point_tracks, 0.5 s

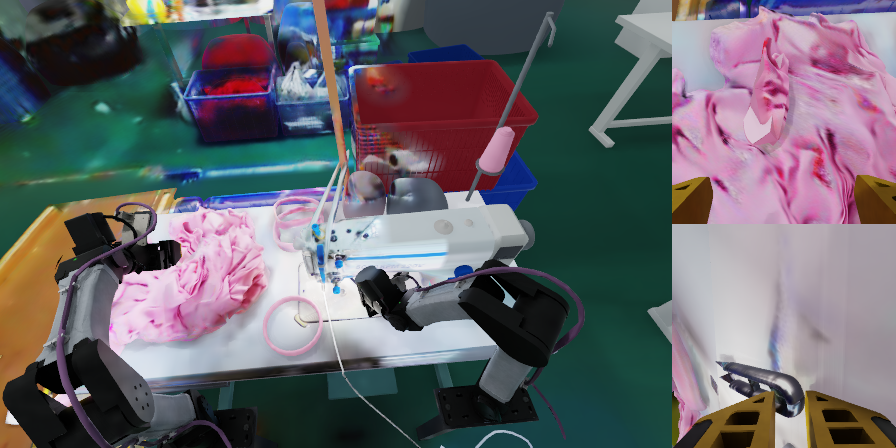R 78 175 875, -26 -9 96, 28 95 16, 11. L -433 64 757, 1 -9 100, 100 -5 -1, 68. Camera 907, -3 -62 -78
0: (380.4, 299.4, 0.759)
1: (362.2, 280.8, 0.872)
2: (365.1, 290.8, 0.877)
10: (126.0, 260.3, 0.638)
11: (177.2, 249.1, 0.757)
12: (141.7, 250.9, 0.758)

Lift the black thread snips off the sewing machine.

0: (379.9, 299.5, 0.760)
1: (361.7, 281.4, 0.873)
2: (364.4, 290.4, 0.877)
10: (126.0, 260.3, 0.638)
11: (177.4, 249.0, 0.757)
12: (141.7, 250.8, 0.758)
